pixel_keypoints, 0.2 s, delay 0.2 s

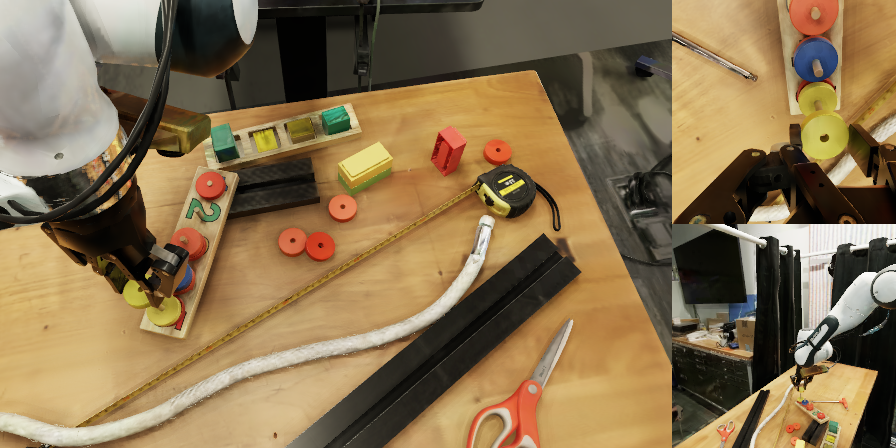R -199 64 533, -3 58 81, 94 30 -18, 35. Camera 601, 0 -46 -89

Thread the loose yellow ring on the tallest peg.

R266503514302595509319604521
